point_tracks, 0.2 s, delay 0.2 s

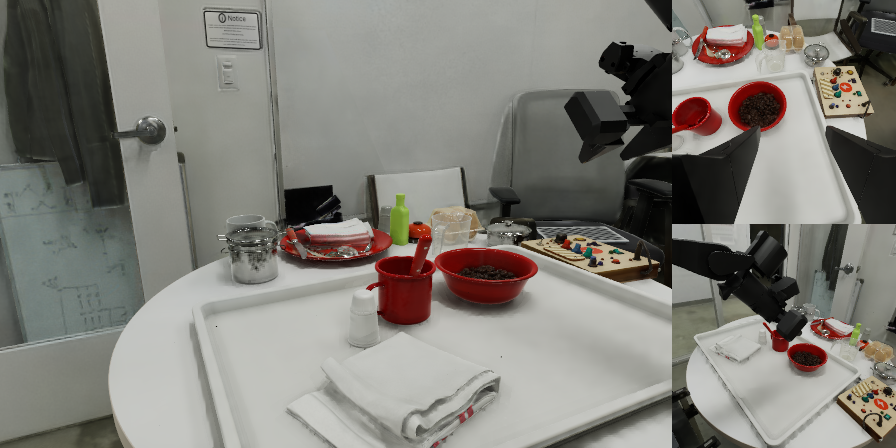R 351 -90 574, -13 50 86, 98 -8 20, 59. Camera 321, -3 -97 -26
0: (682.3, 82.9, 0.471)
1: (581.3, 155.9, 0.567)
2: (633.8, 152.7, 0.582)

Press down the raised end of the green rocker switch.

0: (670.5, 131.1, 0.559)
1: (600.0, 188.0, 0.660)
2: (635.7, 186.6, 0.662)
